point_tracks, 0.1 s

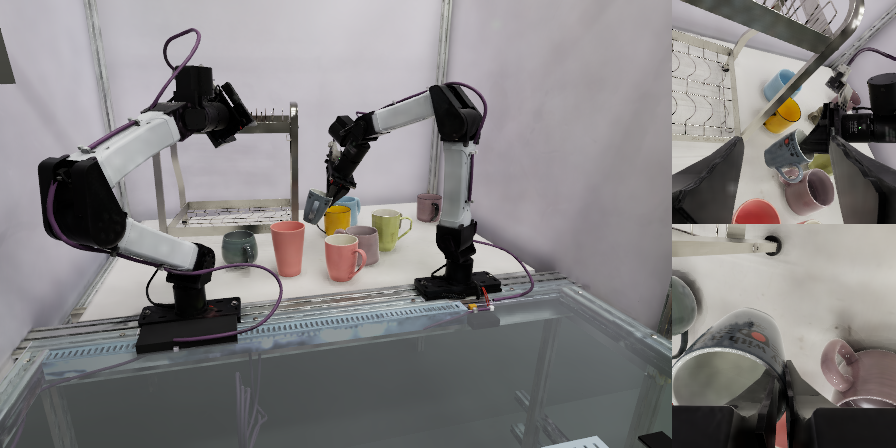R -23 -63 1194, -50 68 53, 86 29 42, 5. L -228 -230 1001, 14 -28 95, 83 -49 -26, 60. Camera 469, 0 -95 -31
0: (349.6, 170.1, 1.129)
1: (324.2, 200.4, 1.188)
2: (331.8, 203.2, 1.199)
10: (220.6, 130.9, 0.886)
11: (253.9, 118.4, 0.990)
12: (228.0, 136.9, 1.011)

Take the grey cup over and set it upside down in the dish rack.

0: (354.1, 160.7, 1.126)
1: (319.3, 183.3, 1.173)
2: (324.2, 187.1, 1.184)
10: (231.9, 135.2, 0.887)
11: (260.1, 118.6, 0.990)
12: (238.7, 142.7, 1.012)
